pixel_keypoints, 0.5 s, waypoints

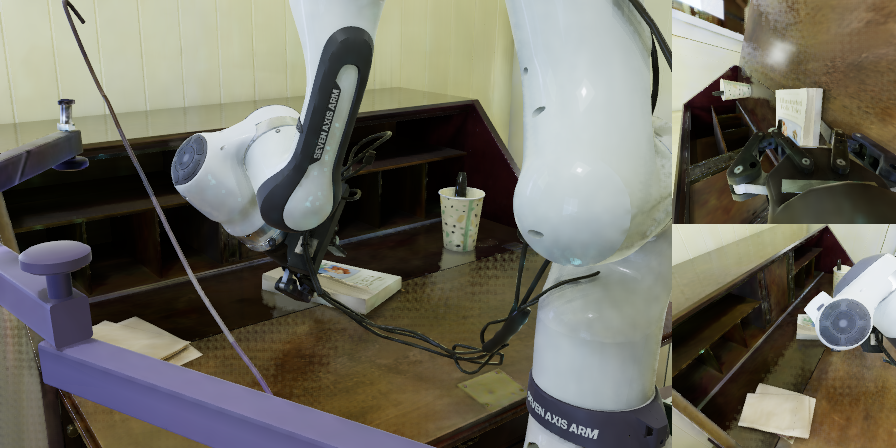R -8 77 1157, 50 45 74, -34 89 -31, 69. Camera 468, 0 -95 -30

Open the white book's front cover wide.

R443527527499532520482608525
